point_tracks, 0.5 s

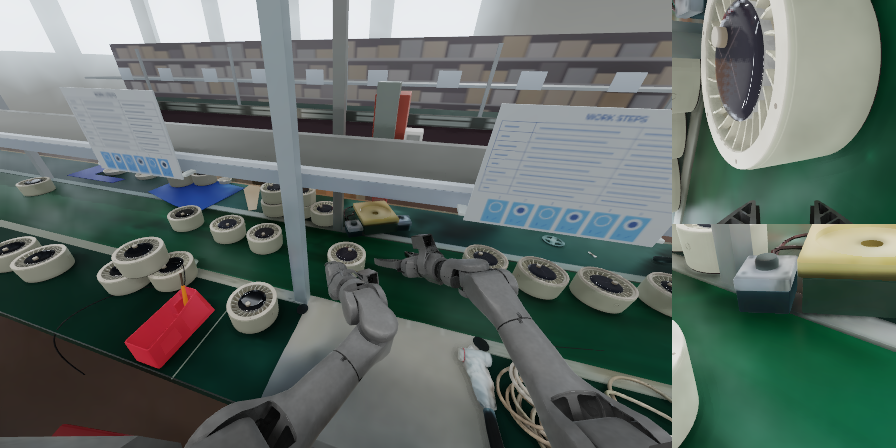R 203 123 894, -36 -1 93, 92 -15 36, 119. L -24 157 833, -25 -2 97, 14 99 6, 25. Base. Camera 643, 0 -84 -54
0: (413.6, 262.9, 0.782)
1: (375.3, 261.8, 0.869)
2: (407.5, 254.0, 0.919)
10: (338.2, 278.8, 0.717)
11: (330.0, 276.9, 0.834)
12: (328.1, 263.9, 0.832)
base: (0.000, 0.000, 0.000)

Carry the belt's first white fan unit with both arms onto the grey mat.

0: (402.9, 259.5, 0.835)
1: (367.7, 259.1, 0.921)
2: (398.4, 251.8, 0.972)
10: (332.3, 273.4, 0.771)
11: (325.4, 272.5, 0.888)
12: (323.5, 260.1, 0.885)
